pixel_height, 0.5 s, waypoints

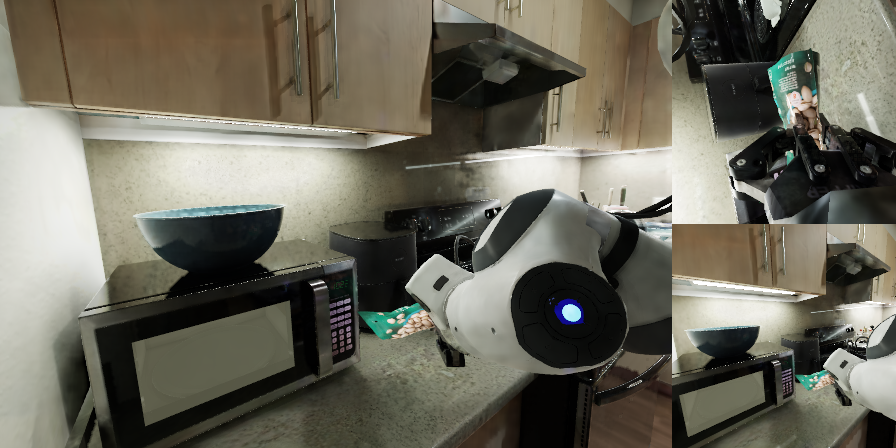R 175 258 474, 6 48 88, -4 88 -48, 22. Camera 446, -1 14 99, 100 4 0

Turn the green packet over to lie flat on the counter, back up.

R436319192500498496478
